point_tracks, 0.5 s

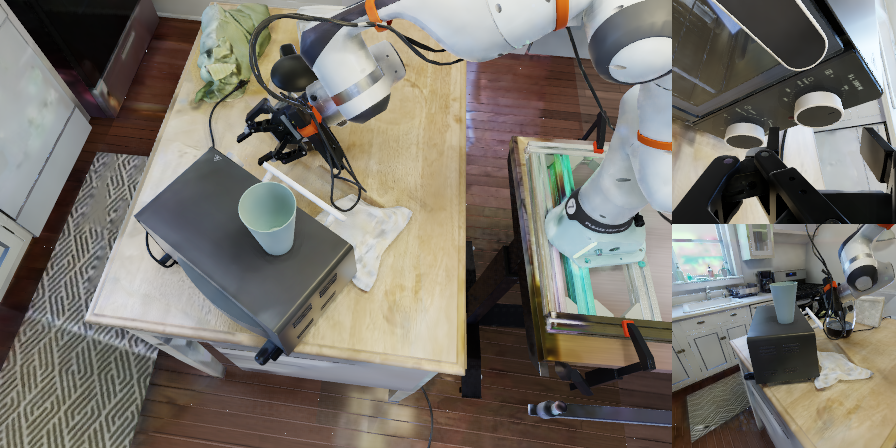R -176 -154 934, -83 43 35, -55 -61 -56, 62. Camera 931, -1 -46 -89
0: (297.7, 120.3, 0.892)
1: (264.0, 163.5, 0.957)
2: (237.9, 135.5, 0.911)

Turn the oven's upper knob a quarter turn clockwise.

0: (311.9, 127.5, 0.902)
1: (268.6, 161.7, 0.959)
2: (248.8, 135.9, 0.895)
